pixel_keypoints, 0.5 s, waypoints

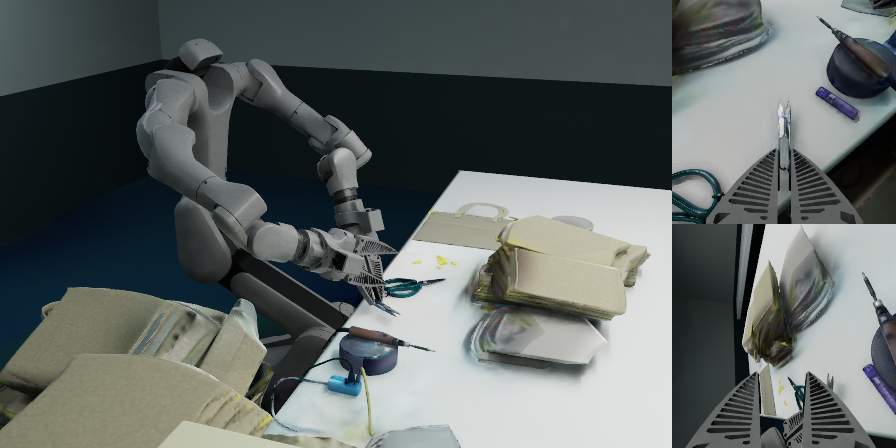R 104 89 1574, 74 19 65, -30 95 6, 59. L 92 177 1764, 27 96 -10, -82 17 -55, 14. Camera 808, 0 -94 -34

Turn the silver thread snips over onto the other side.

R508549500555534500543591500 L524546500534621502543616499
